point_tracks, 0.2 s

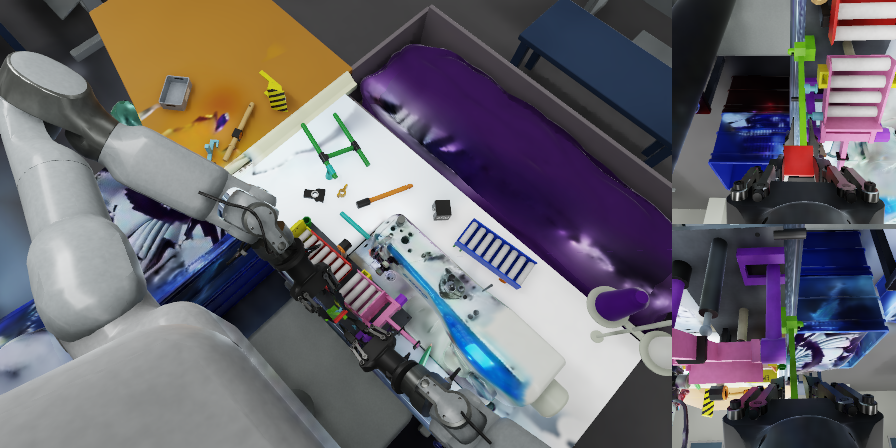R 23 216 958, -60 -40 69, -71 67 -23, 23. L 4 185 902, 51 72 47, 71 -66 25, 34. Camera 1086, 0 -34 -94
0: (383.9, 357.0, 0.875)
1: (353.2, 316.6, 0.963)
2: (339.5, 330.7, 0.953)
10: (305.9, 275.4, 0.846)
11: (347.1, 305.1, 0.909)
12: (328.6, 323.8, 0.895)

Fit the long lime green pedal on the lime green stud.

0: (384.5, 356.8, 0.873)
1: (353.9, 316.2, 0.961)
2: (339.8, 330.6, 0.951)
10: (305.8, 275.5, 0.846)
11: (341.4, 310.9, 0.904)
12: (334.5, 317.9, 0.899)
